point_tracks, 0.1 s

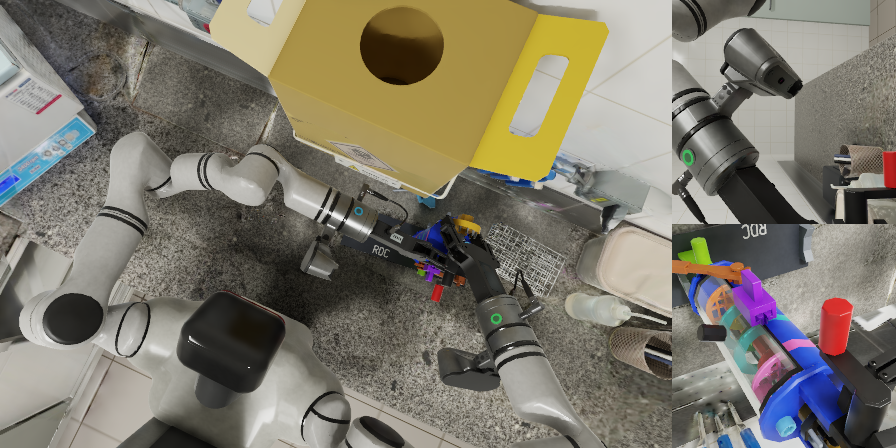R 202 13 603, -9 -70 71, -84 -33 -43, 57. L 174 65 600, 89 44 13, -17 5 98, 23. Camera 933, 0 -11 -99
0: (490.5, 294.6, 0.518)
1: (478.6, 239.5, 0.620)
2: (445.1, 223.8, 0.586)
10: (379.9, 231.5, 0.585)
11: (439.8, 264.0, 0.621)
12: (452.1, 265.6, 0.579)

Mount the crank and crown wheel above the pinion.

0: (492.9, 299.0, 0.512)
1: (480.4, 242.6, 0.613)
2: (446.9, 227.1, 0.580)
10: (380.1, 232.0, 0.585)
11: (439.9, 264.7, 0.621)
12: (452.2, 266.3, 0.579)
